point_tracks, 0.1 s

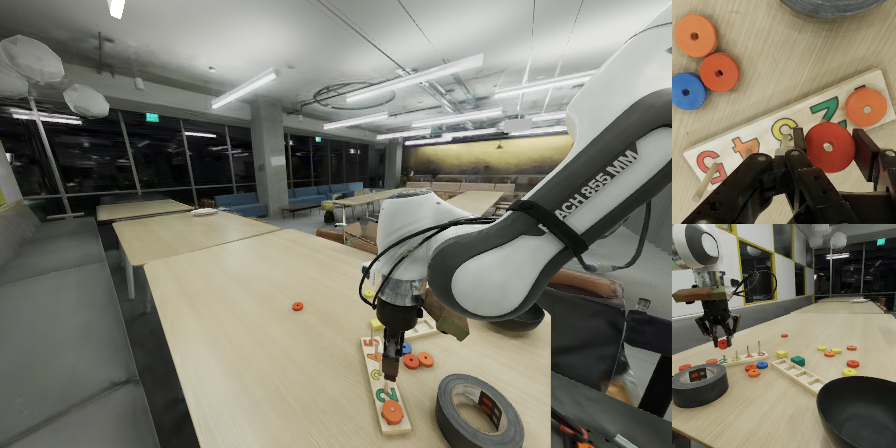R 111 283 423, 1 96 27, -36 26 -90, 37. Camera 460, -1 -97 -25
0: (395.6, 314.8, 0.390)
1: (393.2, 353.9, 0.449)
2: (389.7, 378.3, 0.398)

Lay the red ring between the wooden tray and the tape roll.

0: (398.9, 313.6, 0.387)
1: (395.9, 361.9, 0.426)
2: (395.0, 370.6, 0.407)
